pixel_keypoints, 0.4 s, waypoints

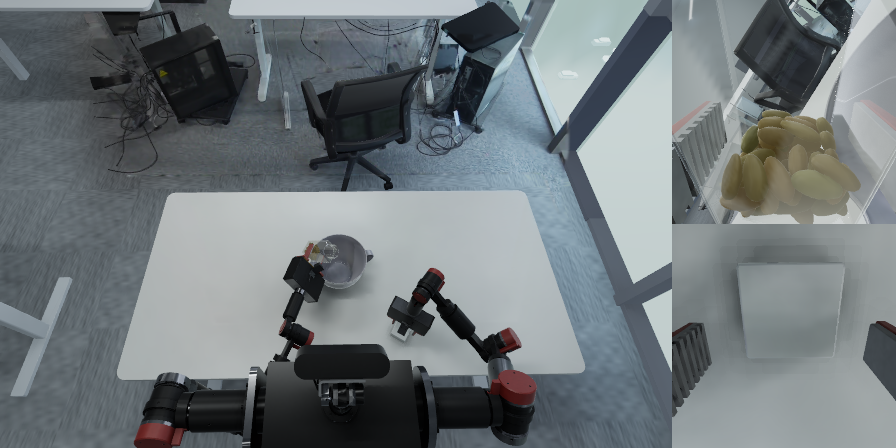R 241 363 1314, -1 54 84, -85 -44 27, 70. L -71 102 1307, 29 -73 62, 53 66 53, 57. Camera 1369, 1 -53 -85

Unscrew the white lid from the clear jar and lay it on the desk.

R574636500 L478570514492534503488524518
